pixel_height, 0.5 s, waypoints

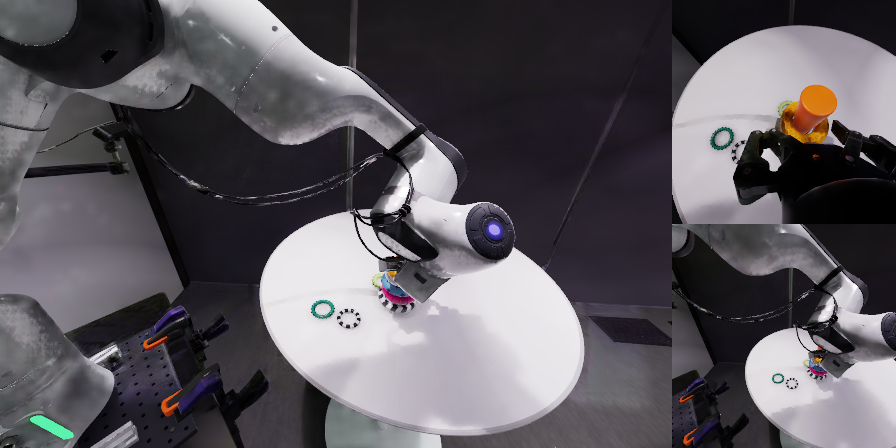R 168 391 489, -5 71 71, 100 0 6, 88. Camera 514, 0 48 88, 100 1 0

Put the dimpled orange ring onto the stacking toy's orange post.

R417261190500500500500
